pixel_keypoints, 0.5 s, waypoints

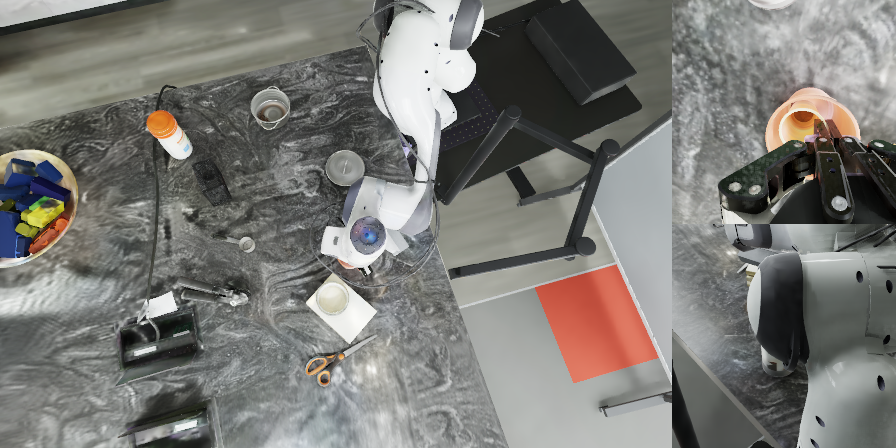R 48 89 1106, -4 20 98, 52 84 -15, 4. Camera 1160, 0 -29 -96

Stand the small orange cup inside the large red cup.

R520541509515546507518555508
